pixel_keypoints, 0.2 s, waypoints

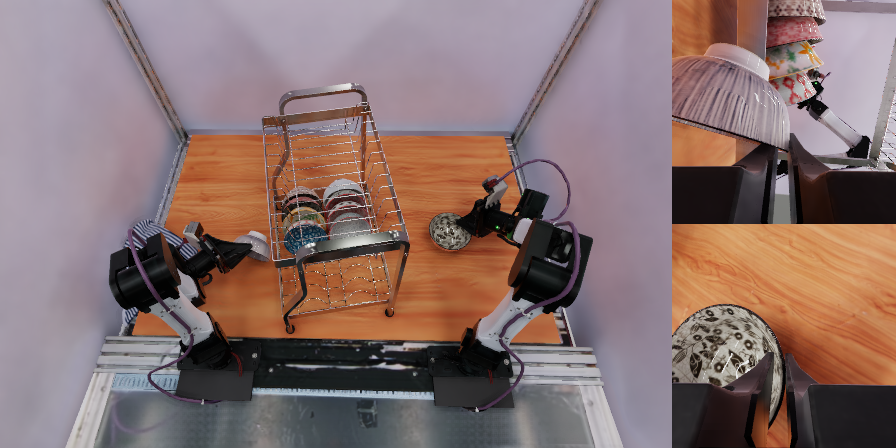R 358 -11 1053, -57 -33 75, 81 -33 48, 7. L -231 59 963, 73 -55 40, 2 -57 -82, 8. Camera 961, -2 -51 -86

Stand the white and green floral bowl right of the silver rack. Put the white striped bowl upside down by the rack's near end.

R662520501621500502625496499 L373576501412531506413538499
